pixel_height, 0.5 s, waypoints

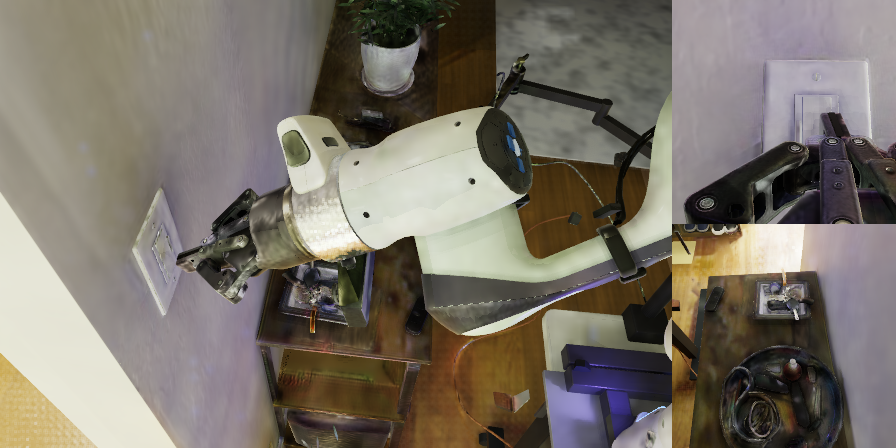R -150 487 341, -82 57 11, -13 0 -99, 0. Camera 1046, 0 78 63, 100 0 0

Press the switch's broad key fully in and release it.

R180259557500499499501
